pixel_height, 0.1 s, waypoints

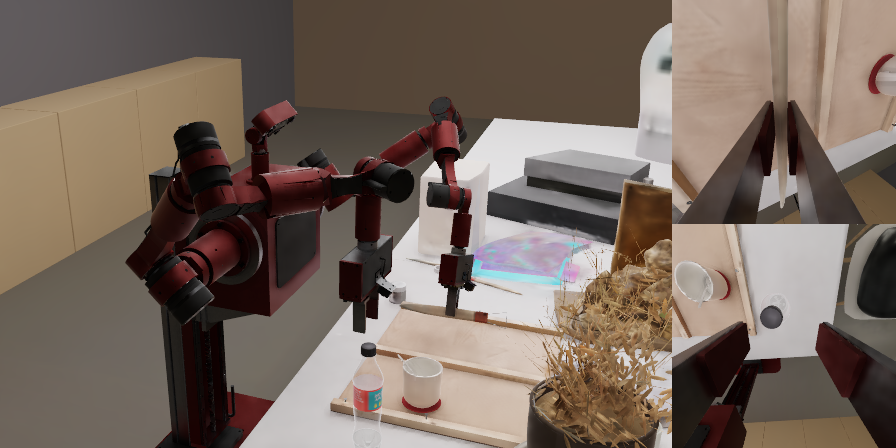R 56 655 1270, -1 100 -1, -41 -1 -91, 55. L 295 861 1716, -11 95 -30, -41 -32 -85, 9. Base. Head 1 47. Camera 962, 0 34 94, 100 0 0

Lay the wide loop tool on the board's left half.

R366319307500499500499 L452332059498497502491 B500500500 E500499
